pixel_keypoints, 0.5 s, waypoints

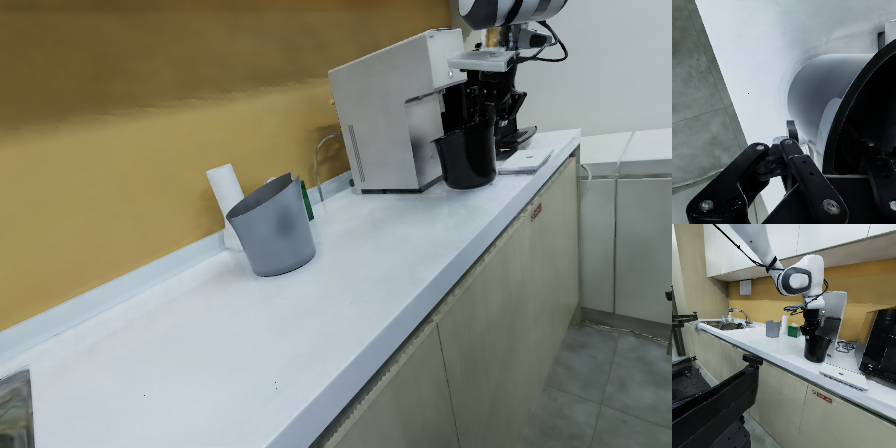R 363 -222 788, 11 84 52, -55 -39 74, 40. Camera 656, -25 -92 -31

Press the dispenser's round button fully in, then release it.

R668214441656305485641296460
